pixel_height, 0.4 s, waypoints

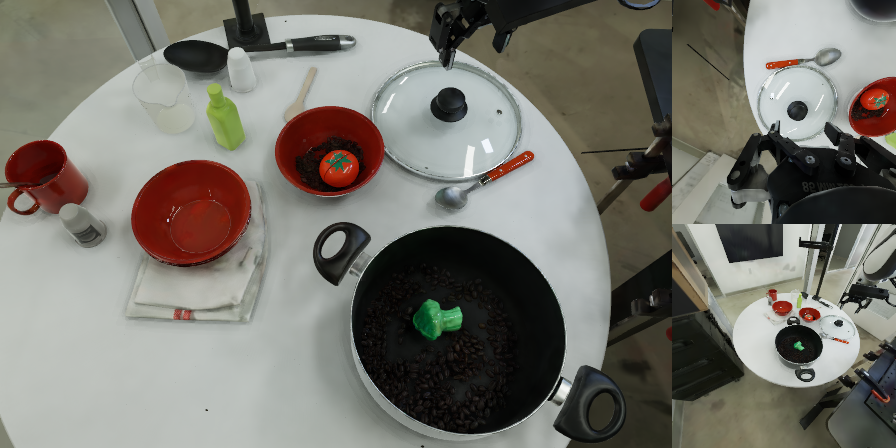R 180 517 528, 1 100 1, -93 1 -37, 78. Camera 667, -2 89 46, 100 2 0

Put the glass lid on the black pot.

R459069116499499501500
